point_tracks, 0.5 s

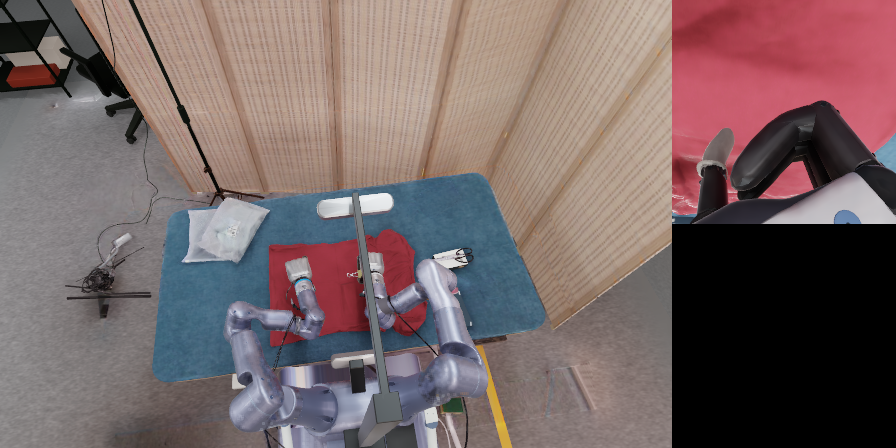R 86 181 1408, -42 48 77, -1 -85 52, 31, tips -7 99 121, -20 129 141, -22 84 85, -39 81 76, -54 84 60. L -98 195 1402, 36 39 85, -30 -81 50, 97, tips 9 77 142, 17 165 140, 25 83 89, 39 87 72, 55 88 60. Camera 1376, -2 -53 -85
0: (376.0, 260.4, 1.315)
1: (360.0, 280.3, 1.395)
2: (359.4, 267.4, 1.421)
3: (-0.007, 0.099, 0.121)
4: (-0.020, 0.129, 0.141)
5: (-0.022, 0.084, 0.085)
6: (-0.039, 0.081, 0.076)
7: (-0.054, 0.084, 0.060)
10: (293.9, 268.0, 1.300)
11: (304.8, 263.9, 1.431)
12: (313.4, 292.3, 1.372)
13: (0.009, 0.077, 0.142)
14: (0.017, 0.165, 0.140)
15: (0.025, 0.083, 0.089)
16: (0.039, 0.087, 0.072)
17: (0.055, 0.088, 0.060)

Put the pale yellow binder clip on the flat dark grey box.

0: (417.1, 279.9, 1.276)
1: (397.9, 287.2, 1.379)
2: (400.4, 282.7, 1.388)
3: (-0.008, 0.099, 0.122)
10: (293.9, 269.6, 1.307)
11: (304.3, 264.7, 1.440)
12: (313.5, 294.7, 1.377)
